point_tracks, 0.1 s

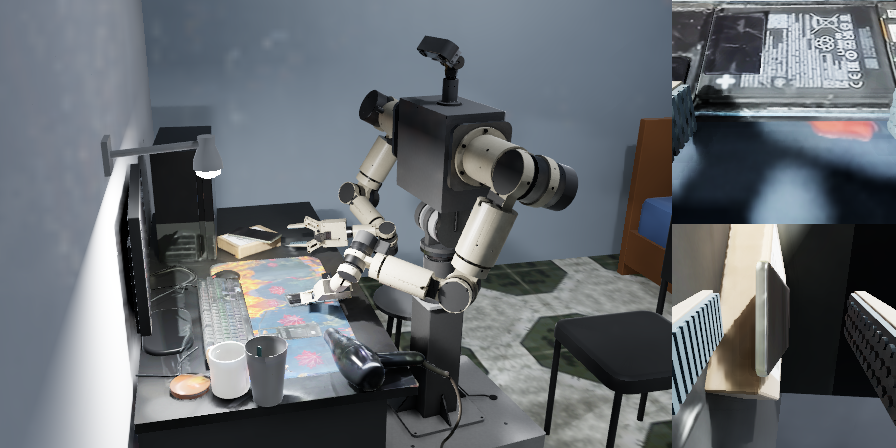R -144 37 2236, -99 6 13, -10 -95 -30, 52. L -42 213 1919, -24 31 92, 96 -9 27, 76. Camera 871, 0 -94 -34
0: (328.3, 233.3, 2.220)
1: (293.3, 245.7, 2.247)
2: (290.7, 224.9, 2.225)
10: (330.9, 290.8, 1.809)
11: (337.4, 297.9, 1.932)
12: (304.6, 302.1, 1.906)

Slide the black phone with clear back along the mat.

0: (328.3, 233.2, 2.221)
1: (293.3, 245.8, 2.247)
2: (290.7, 224.8, 2.225)
10: (332.1, 289.4, 1.823)
11: (336.8, 295.6, 1.948)
12: (304.8, 300.6, 1.918)
